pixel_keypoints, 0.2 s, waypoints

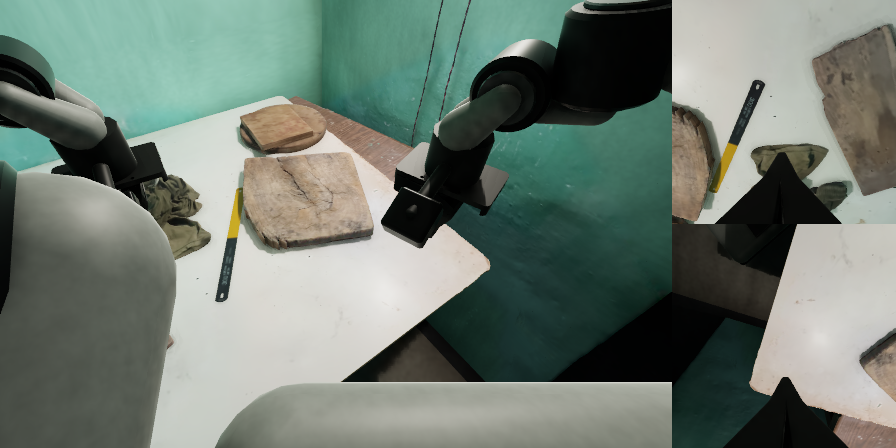R 122 6 414, 0 69 72, -79 -44 42, 0. L -238 5 411, 0 69 72, -86 36 -35, 0. Base. Camera 545, 0 -69 -72

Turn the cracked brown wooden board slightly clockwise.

L259382500 B510500497
